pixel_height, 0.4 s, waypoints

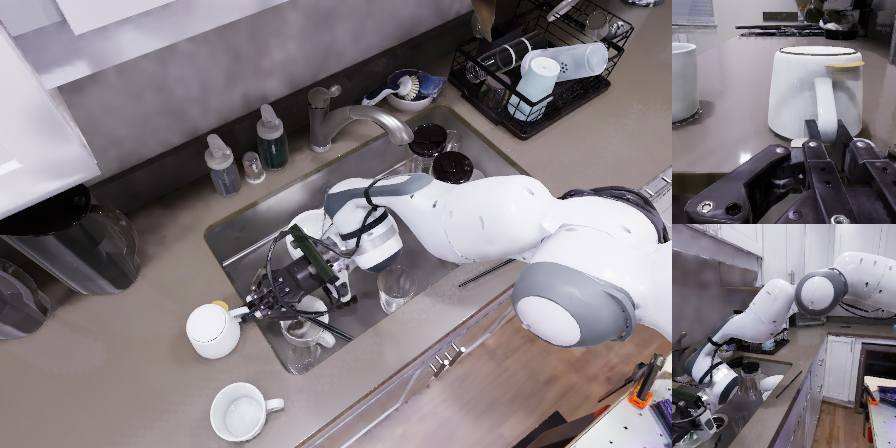R -175 820 311, -82 5 -57, -57 0 82, 14. Camera 841, 0 85 53, 100 0 0

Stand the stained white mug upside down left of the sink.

R245314024500500500486
